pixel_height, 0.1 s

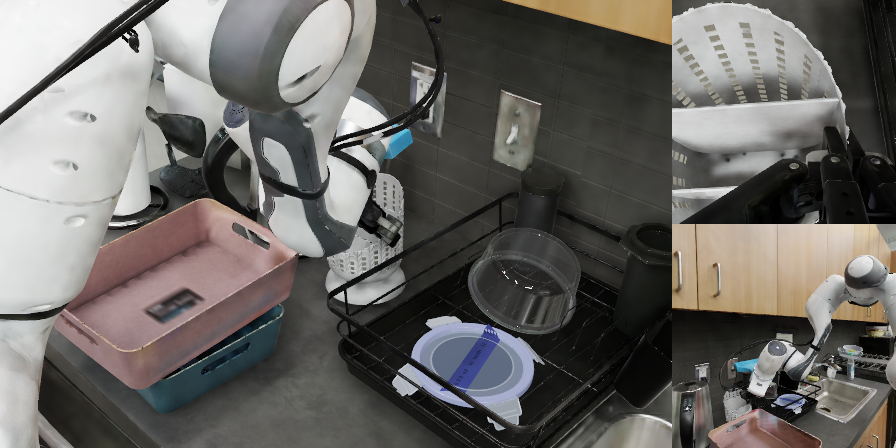R 74 638 962, 51 77 40, 64 -2 -77, 5. Camera 755, 0 54 84, 100 0 0

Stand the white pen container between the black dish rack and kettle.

R385243102503501504495
